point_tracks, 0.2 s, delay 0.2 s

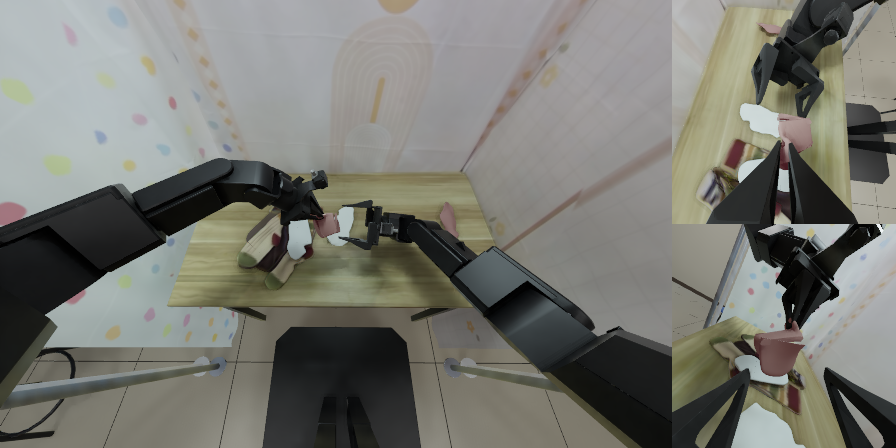R 23 -5 573, -99 -10 -6, 11 -99 -7, 82. L -42 -23 529, 65 34 68, 8 86 -50, 8. Base. Camera 629, 0 -50 -87
0: (388.3, 226.6, 0.580)
1: (342.5, 240.8, 0.576)
2: (346.6, 203.0, 0.569)
10: (278.8, 193.8, 0.448)
11: (319.3, 219.8, 0.522)
12: (318.8, 210.2, 0.537)
base: (0.000, 0.000, 0.000)

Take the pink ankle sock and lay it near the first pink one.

0: (383.1, 227.7, 0.578)
1: (337.1, 240.7, 0.573)
2: (341.2, 204.9, 0.567)
10: (278.9, 193.9, 0.448)
11: (319.2, 218.3, 0.524)
12: (318.9, 211.6, 0.534)
